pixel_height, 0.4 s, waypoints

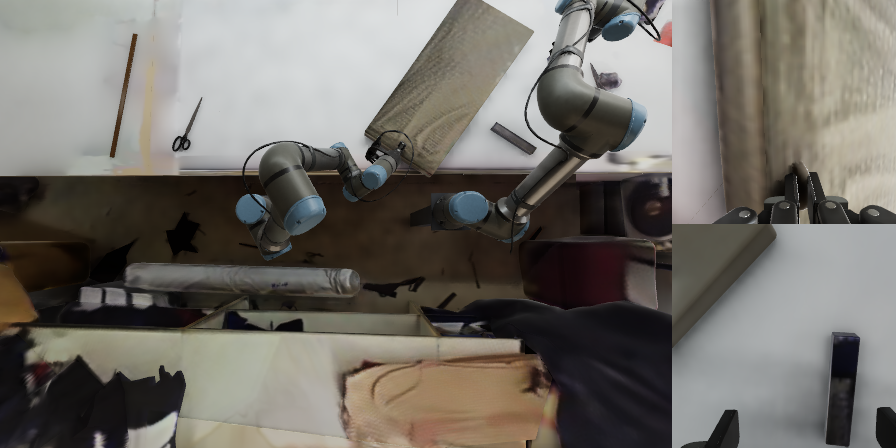R 784 1168 715, -10 99 -4, 97 11 22, 87. L 173 1216 360, 41 73 56, 43 -69 58, 10. Camera 1283, -8 100 4, 100 8 0

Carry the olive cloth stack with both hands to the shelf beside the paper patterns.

R523041119482479549501 L364139068491535509491
